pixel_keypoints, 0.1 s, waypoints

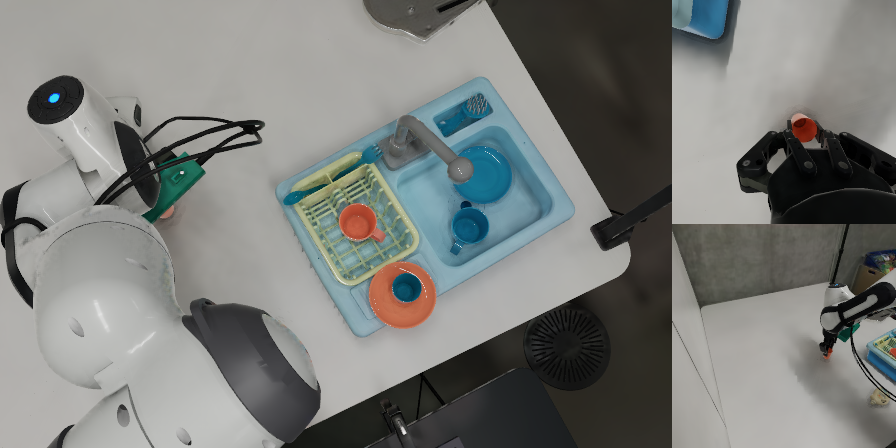R -283 -33 1086, 10 32 94, -70 70 -16, 41. Camera 1097, 0 -24 -97

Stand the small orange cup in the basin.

R315432455347469457337484463
